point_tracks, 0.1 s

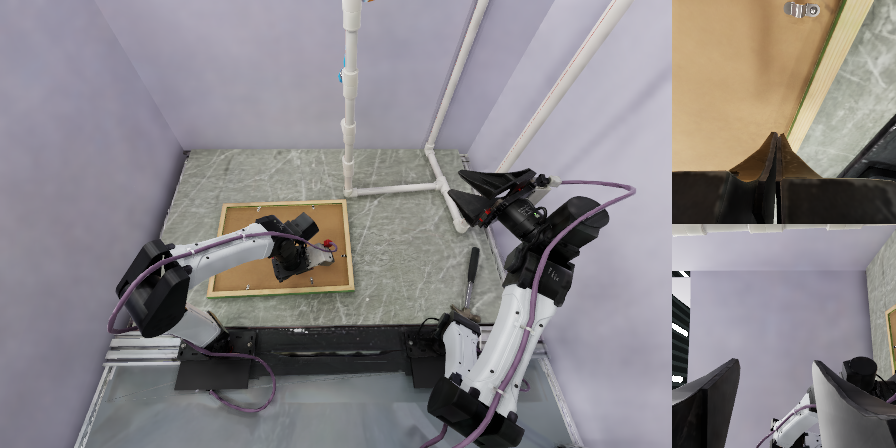R 247 -79 561, -52 -73 44, -2 53 85, 52. L -144 152 827, 9 50 86, 31 81 -50, 0. Camera 855, 2 -52 -86
0: (510.1, 229.2, 0.507)
1: (469.7, 171.2, 0.530)
2: (455.1, 195.2, 0.591)
10: (274.5, 260.7, 0.723)
11: (286.9, 279.8, 0.822)
12: (285.4, 273.5, 0.832)

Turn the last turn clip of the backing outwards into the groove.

0: (510.0, 229.3, 0.507)
1: (469.6, 171.3, 0.530)
2: (455.0, 195.3, 0.591)
10: (285.2, 255.9, 0.729)
11: (298.9, 276.1, 0.825)
12: (299.2, 269.6, 0.836)
